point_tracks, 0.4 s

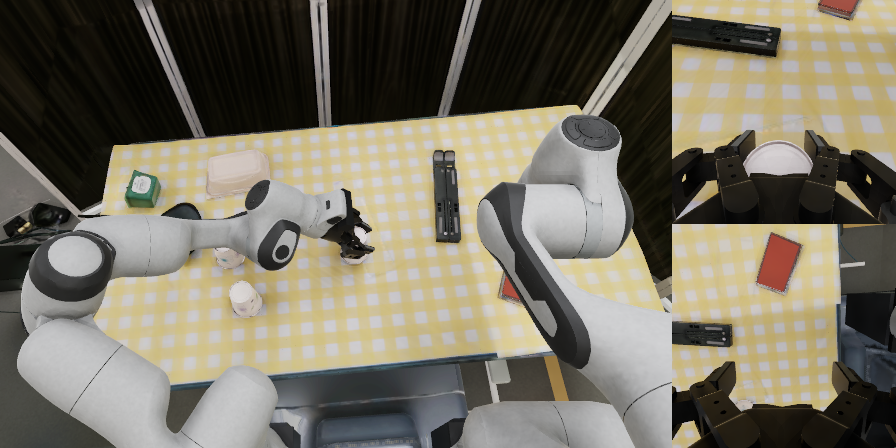R 321 34 889, 2 45 89, -1 89 -45, 85. L 75 36 1173, 71 29 64, 8 87 -48, 47. Camera 1121, -2 -47 -88
0: (532.7, 211.4, 0.782)
1: (505.9, 217.3, 0.913)
2: (514.8, 269.1, 0.865)
10: (331.5, 224.6, 1.096)
11: (368.5, 251.4, 1.156)
12: (365.5, 226.8, 1.189)

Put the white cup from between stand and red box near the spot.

10: (332.4, 225.0, 1.099)
11: (369.6, 251.3, 1.159)
12: (366.8, 226.7, 1.191)
